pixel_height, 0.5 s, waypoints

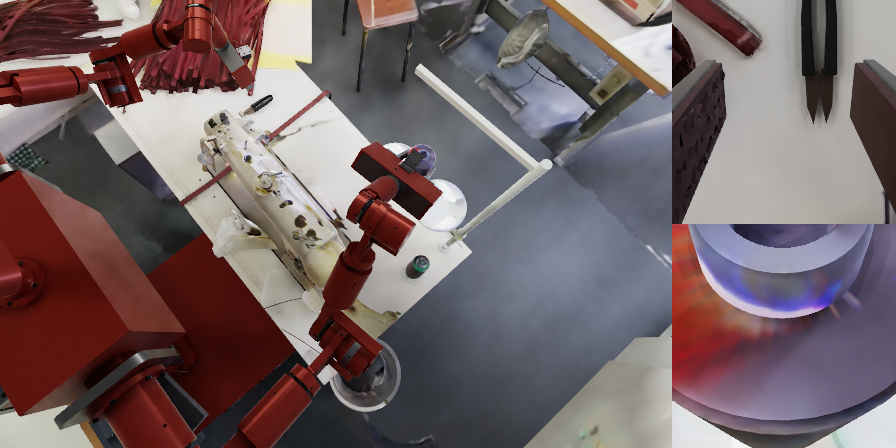R 177 845 354, 46 70 54, 76 0 -65, 59. L -251 1027 678, 10 99 10, 56 3 -83, 41. Camera 1153, 0 97 25, 100 0 0

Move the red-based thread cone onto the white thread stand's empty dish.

R447196276500509500460 L245079128500499500501
